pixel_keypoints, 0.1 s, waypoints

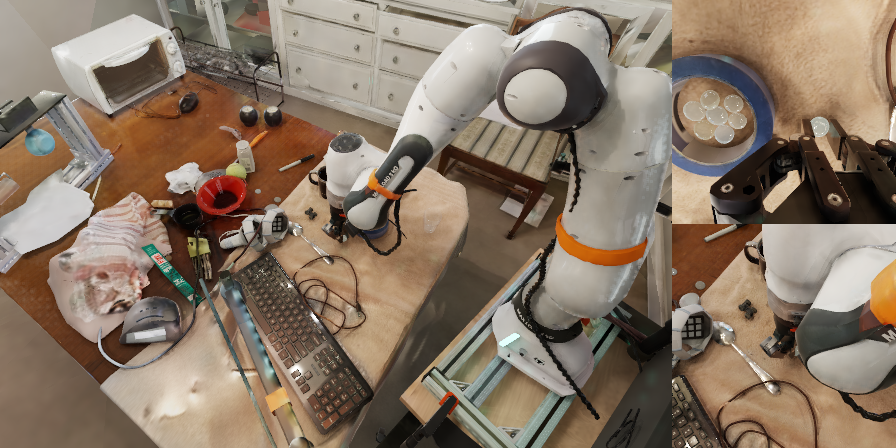R 19 34 1062, 0 60 80, -75 53 -40, 18. Camera 888, 0 -61 -80

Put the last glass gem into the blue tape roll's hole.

R511460465514501464509506470
